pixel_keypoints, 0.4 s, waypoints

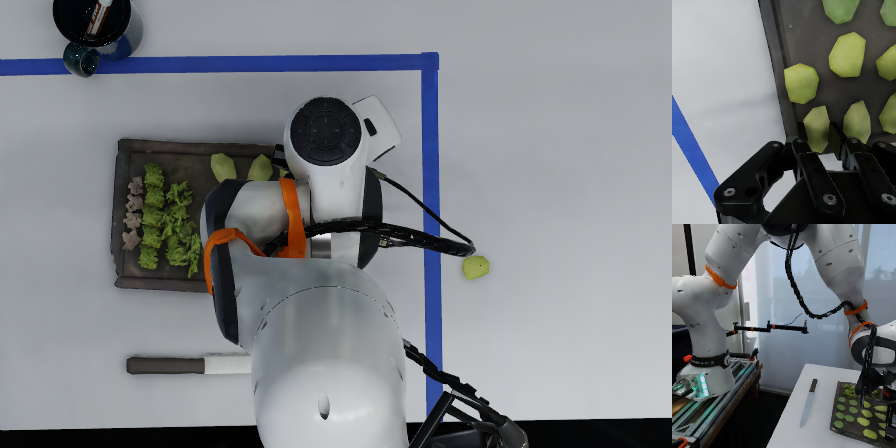R -18 -68 1092, -3 6 100, -97 -25 -1, 29. Camera 1117, 0 -7 -100

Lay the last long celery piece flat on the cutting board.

R485407506495429505480424506
